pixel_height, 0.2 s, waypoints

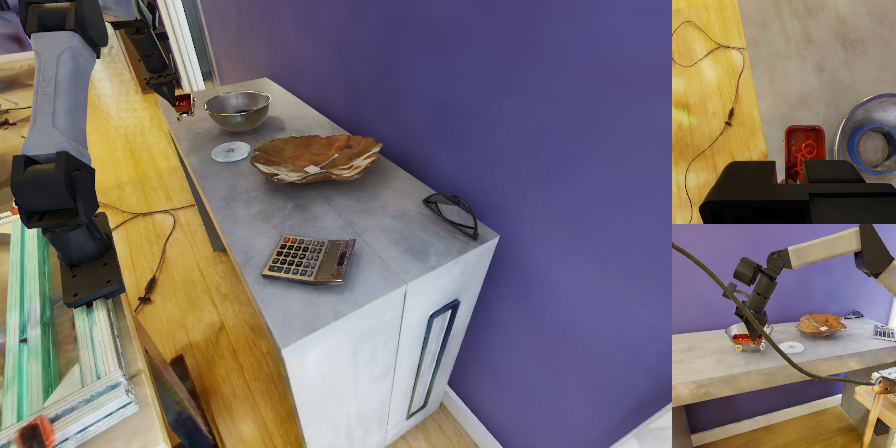R -462 327 935, -9 87 48, 95 -6 30, 2. Camera 433, -2 64 77, 100 4 0

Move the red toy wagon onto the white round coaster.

R173105102499500500498
